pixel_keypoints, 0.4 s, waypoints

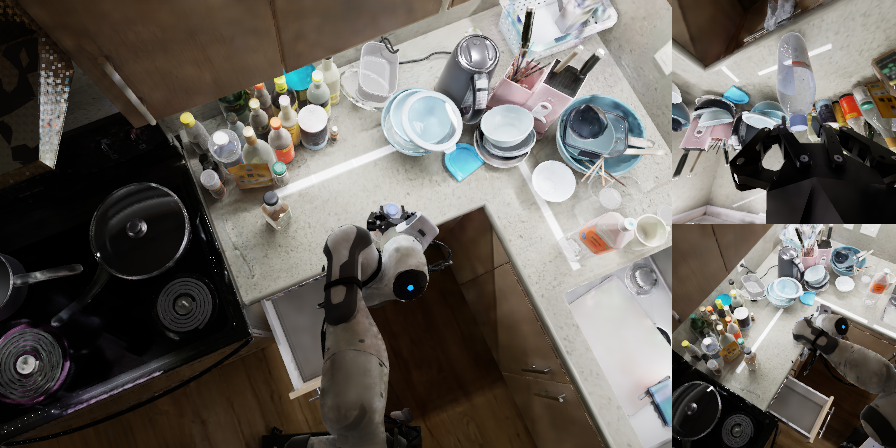R 142 -34 1263, 0 -44 90, -100 0 0, 48. Camera 1464, 1 -23 -97

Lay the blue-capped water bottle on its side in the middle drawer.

R561511501561479501550479501
